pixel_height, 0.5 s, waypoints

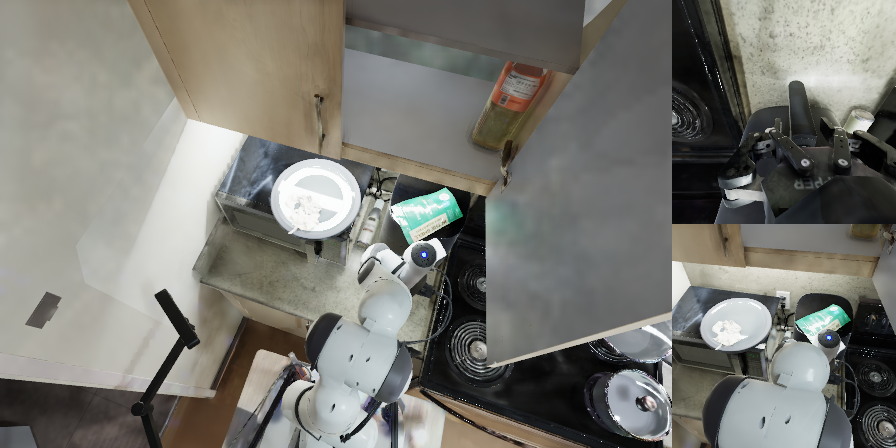R 263 1342 472, 8 96 26, -96 0 29, 63. Camera 1474, 0 91 42, 100 0 0

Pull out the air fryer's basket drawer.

R411263129500500500495
